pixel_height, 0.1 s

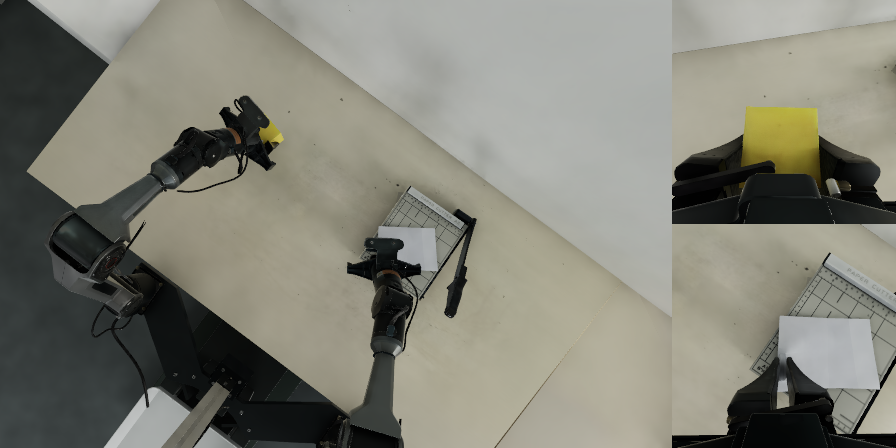R 106 1010 -28, 1 92 39, 100 0 -3, 8. L -166 967 251, 39 87 31, 64 0 -77, 57. Camera 1040, 0 100 5, 100 0 0

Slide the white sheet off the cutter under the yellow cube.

R381255033500499500492 L265135073500500500489
